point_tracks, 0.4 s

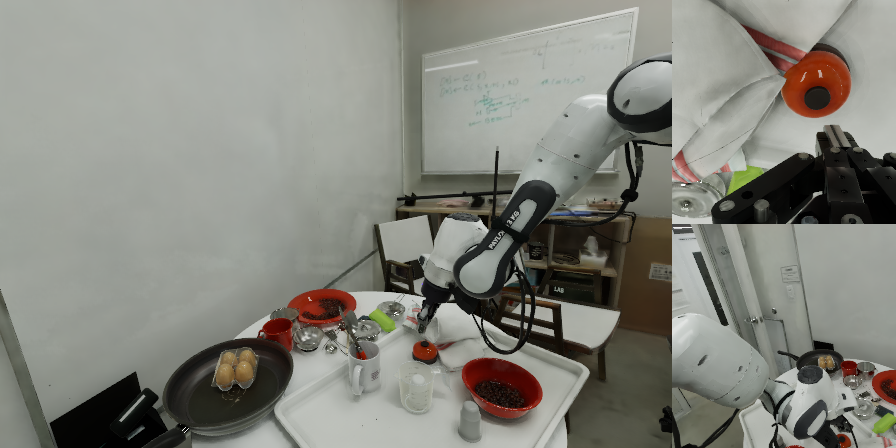R 235 287 889, -18 90 41, -58 24 -78, 0. Camera 606, -6 -97 -24
0: (434.9, 293.4, 0.840)
1: (423.1, 326.9, 0.897)
2: (420.3, 330.5, 0.881)

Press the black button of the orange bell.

0: (437.2, 300.4, 0.850)
1: (424.5, 333.0, 0.907)
2: (421.9, 336.7, 0.891)
